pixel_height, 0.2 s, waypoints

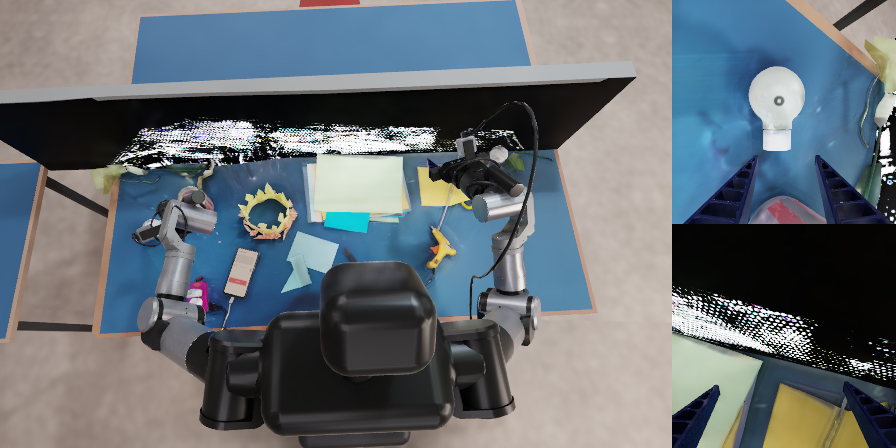R 313 980 510, -27 55 79, 95 1 32, 103. L -557 1128 358, -63 75 19, -36 -49 79, 50. Camera 1209, -1 96 29, 100 1 0

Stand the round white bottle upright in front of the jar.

L167222064500500500501
